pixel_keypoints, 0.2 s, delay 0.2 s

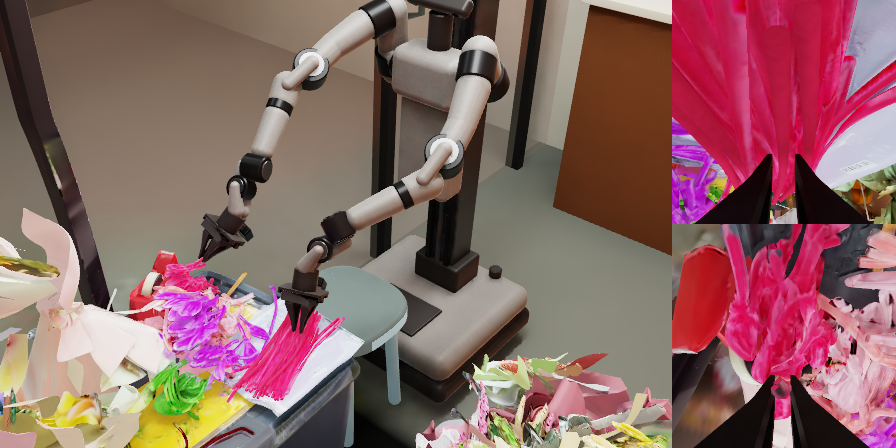R -317 79 1919, -60 78 18, 69 62 -37, 9. L -86 234 1804, -15 98 13, 94 18 -27, 14. Camera 1277, 0 -83 -56

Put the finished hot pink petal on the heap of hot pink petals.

R398495502366549501372557503 L470579501470658500454653501
